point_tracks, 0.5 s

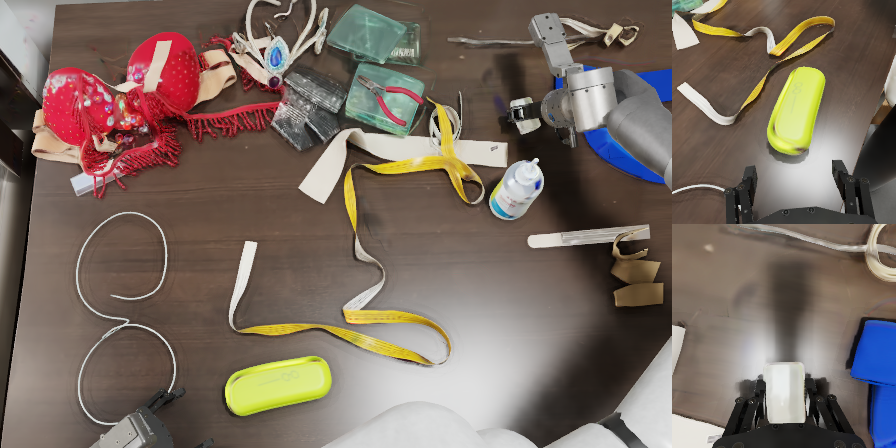R 319 -188 1233, -10 -9 99, 97 -22 7, 35. L -198 268 1007, 71 -27 65, 55 79 -26, 72. Camera 1125, 0 -32 -95
0: (553.9, 106.8, 1.114)
1: (510.3, 115.2, 1.231)
2: (541.5, 108.2, 1.235)
10: (112.1, 461.9, 0.929)
11: (208.3, 448.9, 0.995)
12: (175.0, 390.9, 1.019)

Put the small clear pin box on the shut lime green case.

0: (570.1, 80.4, 1.037)
1: (525.2, 91.8, 1.155)
2: (552.1, 85.9, 1.158)
10: (112.0, 462.0, 0.929)
11: (208.3, 449.1, 0.995)
12: (174.9, 390.9, 1.019)
